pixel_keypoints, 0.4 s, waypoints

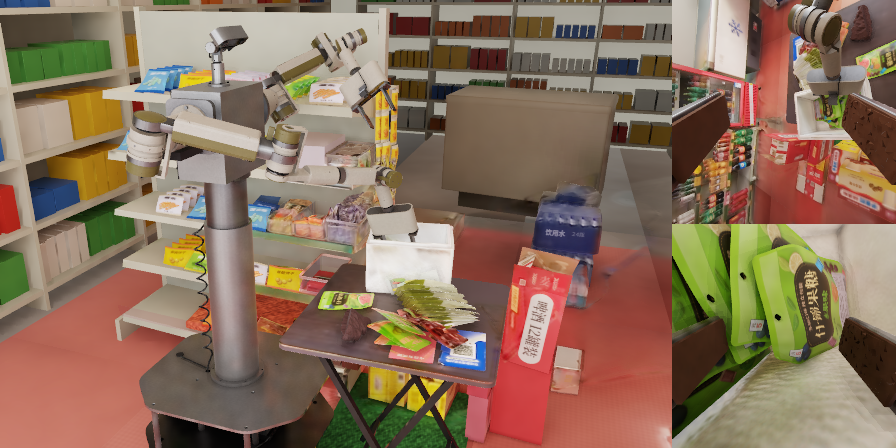R 215 88 2032, 30 81 51, 91 -8 -40, 84. L 144 -344 1975, 43 84 -32, -74 53 41, 83. Camera 909, 0 -94 -34

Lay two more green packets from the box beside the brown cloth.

R557495499553541499585534494 L528297499532356500558325499
